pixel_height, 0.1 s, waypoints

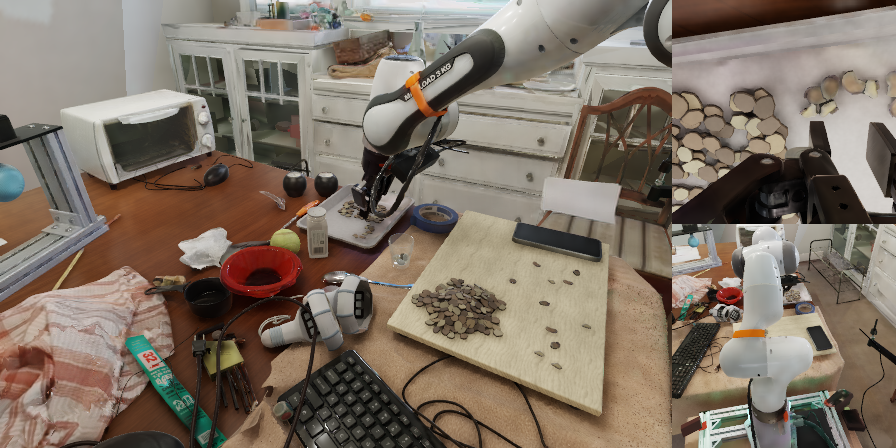R 74 444 812, -13 98 13, -65 2 -76, 27. Camera 501, 0 51 86, 100 0 0

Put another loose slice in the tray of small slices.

R396205100496505496499
